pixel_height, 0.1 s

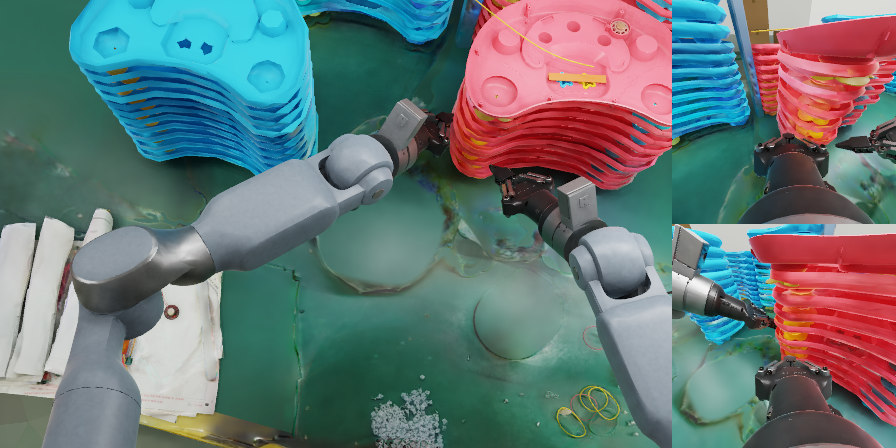R 266 1015 454, -36 58 73, 90 1 44, 0. L 202 1010 551, 58 57 59, 72 0 -70, 0. Camera 1139, 0 94 33, 100 0 0

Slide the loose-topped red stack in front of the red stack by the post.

R490159131501499500500 L447121126499498500500
